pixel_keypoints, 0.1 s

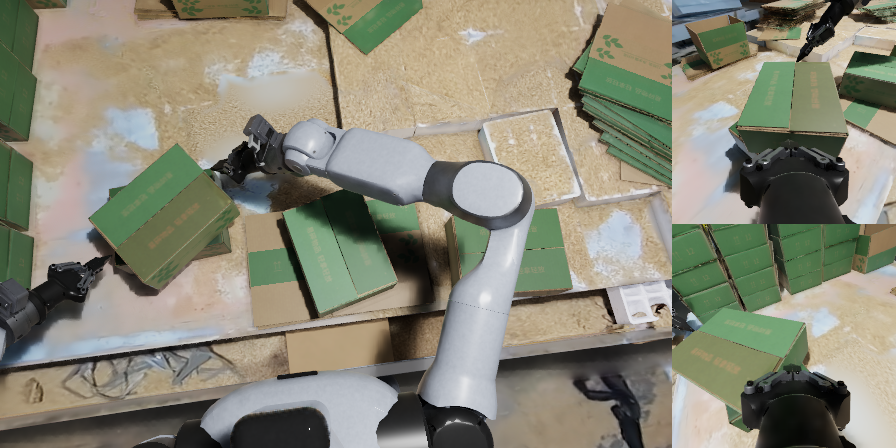R -273 -123 1100, -77 5 64, 30 -86 42, 0. L -479 71 1044, 42 -44 79, 79 60 -9, 0. Camera 1208, 0 -28 -96

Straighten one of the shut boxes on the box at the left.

R411412504374428504378417504 L231593508282552507275544507
